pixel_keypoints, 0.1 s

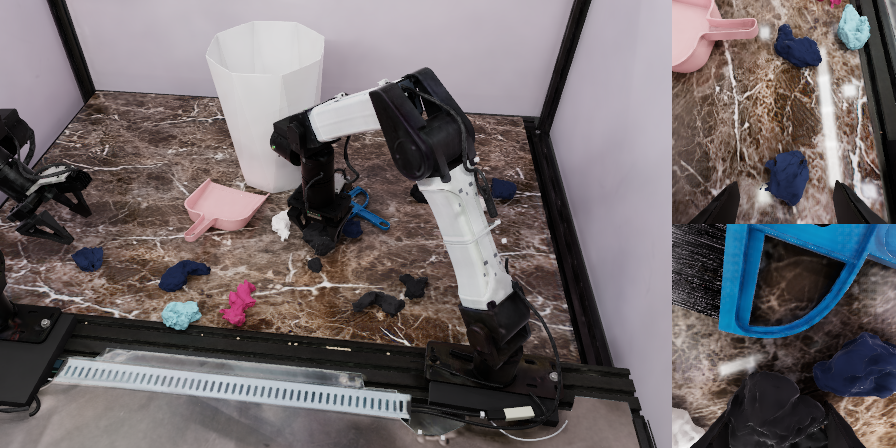R -29 19 1071, 2 74 67, 90 29 -34, 58. L -455 1 981, 61 63 48, -13 68 -72, 64. Camera 767, 0 -72 -69

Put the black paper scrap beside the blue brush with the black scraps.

R487404448470478448507489458 L181433500231524502251478498
